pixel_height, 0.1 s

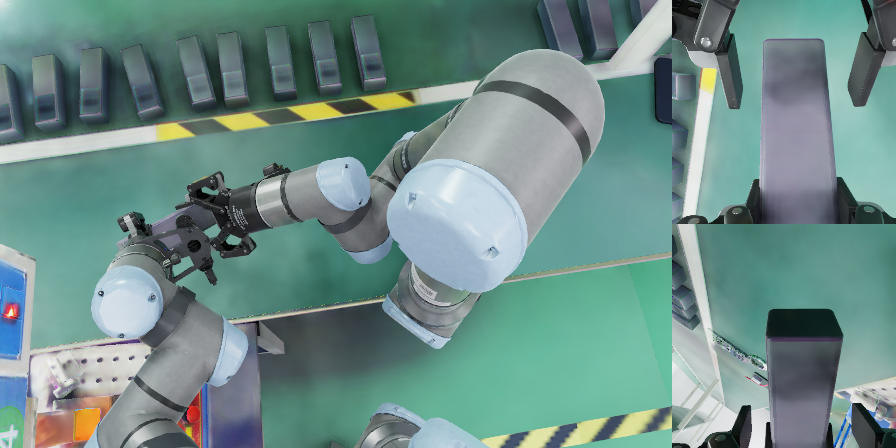R -245 878 257, -86 51 -5, 37 53 -77, 71. L -305 876 226, -22 86 46, 37 51 -78, 50. Camera 1045, 0 96 28, 100 0 0

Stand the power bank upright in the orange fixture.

R196224176500500500499 L128274171490496529460
